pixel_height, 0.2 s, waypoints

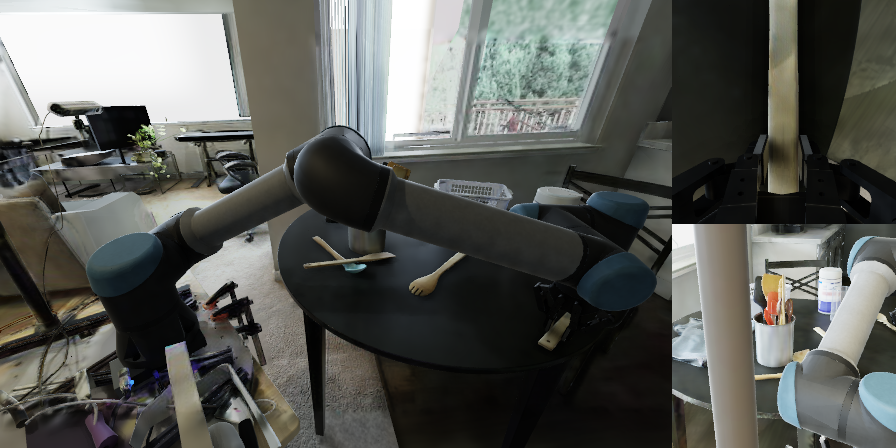R 472 478 425, 0 100 0, 58 0 -82, 22. Camera 509, -1 45 89, 100 3 0

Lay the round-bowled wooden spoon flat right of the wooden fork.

R559331020500501500514
